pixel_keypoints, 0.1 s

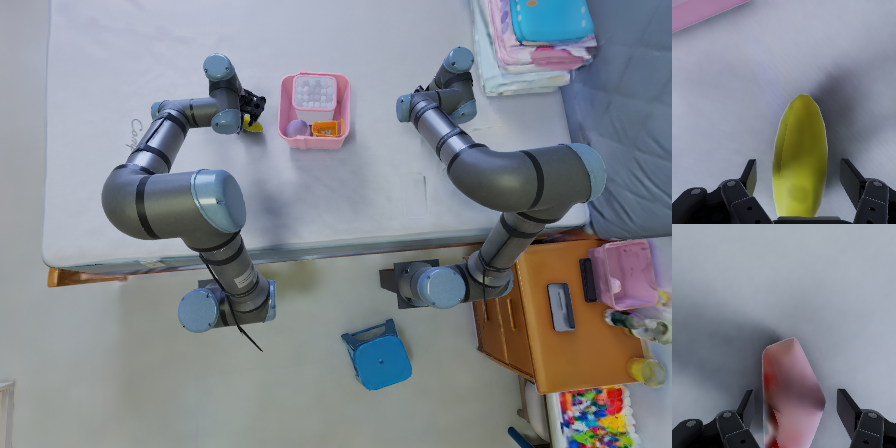R 329 -413 1155, -4 13 99, -74 -67 5, 73. L -324 -370 1113, -5 13 99, -37 92 -14, 75. Camera 1091, 4 -14 -99

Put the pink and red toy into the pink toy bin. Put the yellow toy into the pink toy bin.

R598312503592345503581331502 L403324503409358506415339500
